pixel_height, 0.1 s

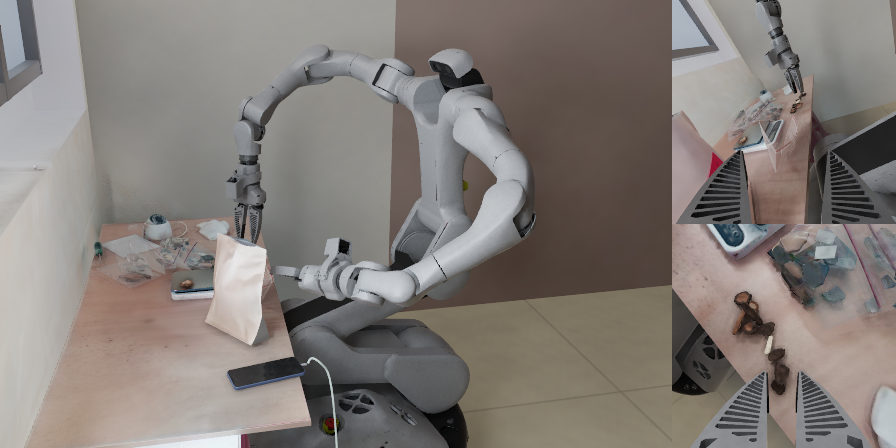R -275 792 2035, -4 100 -8, -89 0 45, 38. L -106 715 1580, -54 32 78, 81 46 37, 103. Base. Camera 834, 0 34 94, 100 0 0

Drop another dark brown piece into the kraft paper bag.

R247240037500500500501 L293277119500500500501
